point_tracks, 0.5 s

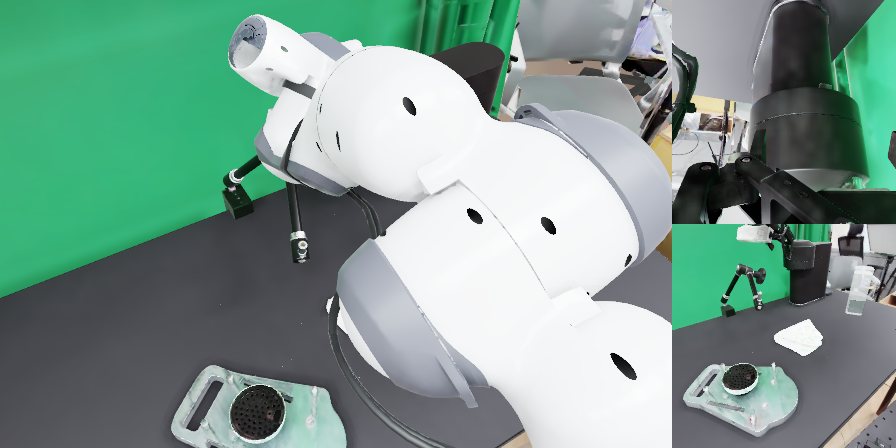R 52 -197 936, 48 8 87, -73 -52 45, 84. Camera 871, 0 -65 -76
0: (332.6, 94.6, 0.831)
1: (387.1, 127.4, 0.913)
2: (343.6, 102.6, 0.959)

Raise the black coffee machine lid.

0: (332.5, 86.1, 0.846)
1: (386.4, 116.5, 0.929)
2: (342.0, 93.6, 0.974)
